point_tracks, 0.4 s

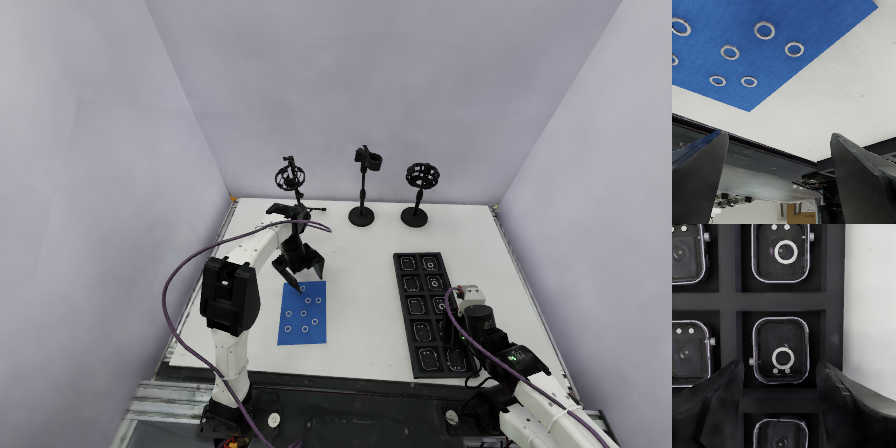R 333 297 762, 2 -6 100, 100 -1 -2, 48. L -84 177 815, 12 75 65, 78 -48 41, 70. Camera 832, -3 -66 -75
0: (473.9, 350.4, 0.642)
1: (440.9, 328.1, 0.762)
2: (464.9, 327.9, 0.761)
10: (300.5, 255.4, 0.737)
11: (320.3, 273.8, 0.833)
12: (296.2, 290.5, 0.796)

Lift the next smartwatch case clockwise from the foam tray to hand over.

0: (485.9, 366.0, 0.600)
1: (455.2, 344.7, 0.722)
2: (476.0, 346.2, 0.716)
10: (300.5, 255.5, 0.737)
11: (320.4, 273.8, 0.833)
12: (296.1, 290.7, 0.796)
